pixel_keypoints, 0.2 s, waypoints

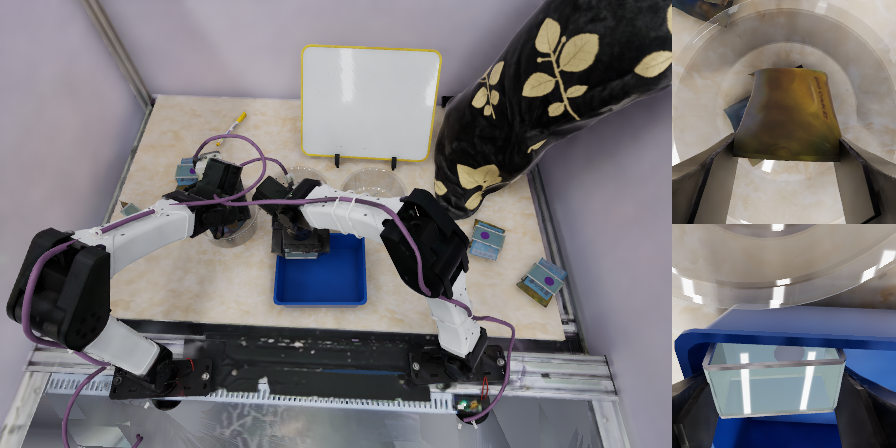R -81 63 901, -6 22 97, 100 1 6, 74. L -264 -25 919, -20 -19 96, 96 -25 15, 67. Camera 864, 0 -49 -87

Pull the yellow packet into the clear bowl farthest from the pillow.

R468532513461548513484548507 L386498500407478499374490501
